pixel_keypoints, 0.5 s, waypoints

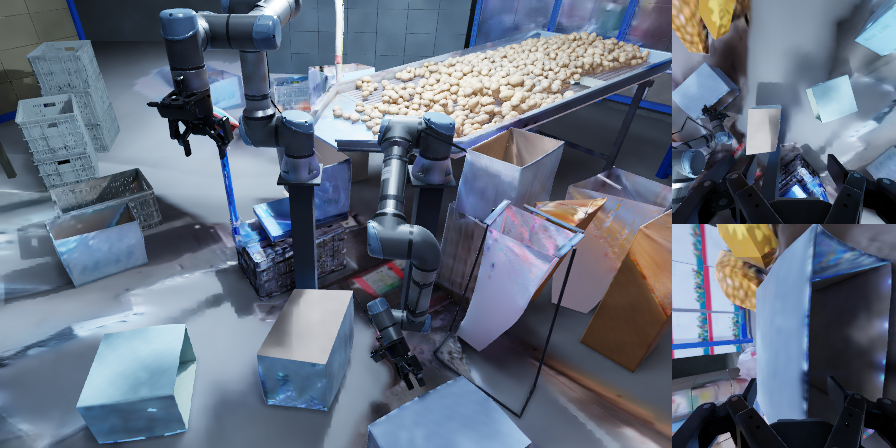R 275 555 1380, 41 85 -34, -25 46 85, 87. L -323 -166 1013, 0 82 57, -98 -10 15, 88. Camera 1517, 0 -82 -57

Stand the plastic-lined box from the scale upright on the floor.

R572722491594773503585775479 L362330500
